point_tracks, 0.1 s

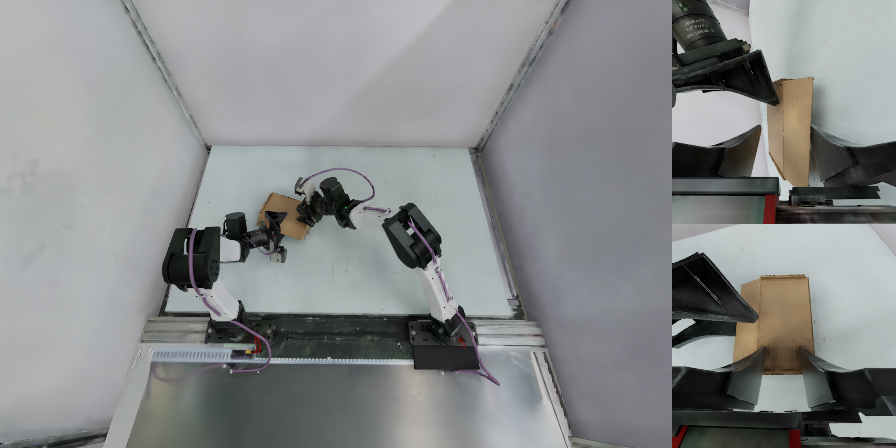R -119 -43 1084, -83 -6 55, 36 -81 46, 54. L -181 3 1069, 82 -22 52, -14 81 57, 76. Camera 985, -1 -50 -87
0: (330.4, 213.2, 1.018)
1: (298.1, 220.3, 1.067)
2: (306.7, 203.9, 1.101)
10: (250.7, 232.9, 1.007)
11: (283.4, 235.6, 1.096)
12: (284.7, 213.4, 1.042)

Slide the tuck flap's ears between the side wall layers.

0: (330.5, 213.3, 1.018)
1: (298.5, 220.7, 1.068)
2: (307.0, 204.5, 1.102)
10: (252.7, 231.4, 1.016)
11: (285.1, 234.1, 1.105)
12: (286.3, 212.1, 1.051)
